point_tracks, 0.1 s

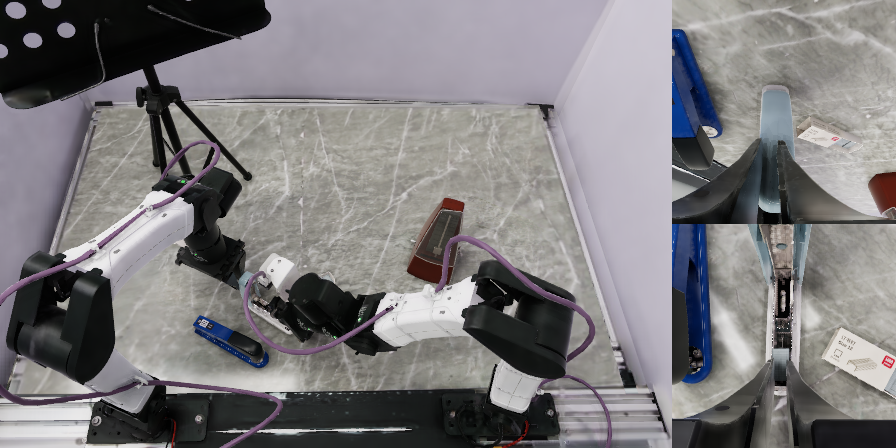R -99 170 958, -71 -5 70, 51 -72 47, 11. L -188 103 945, -2 52 86, 44 -76 47, 13. Camera 952, 2 -53 -85
0: (327.8, 327.1, 0.874)
1: (278.3, 321.5, 0.951)
2: (287.6, 308.2, 0.965)
10: (222.6, 248.7, 0.842)
11: (238.4, 272.5, 0.953)
12: (228.8, 287.2, 0.937)

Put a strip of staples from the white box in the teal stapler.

0: (327.7, 326.9, 0.873)
1: (272.2, 330.2, 0.942)
2: (293.2, 300.1, 0.974)
10: (222.7, 248.8, 0.842)
11: (238.3, 272.9, 0.952)
12: (229.1, 287.0, 0.937)
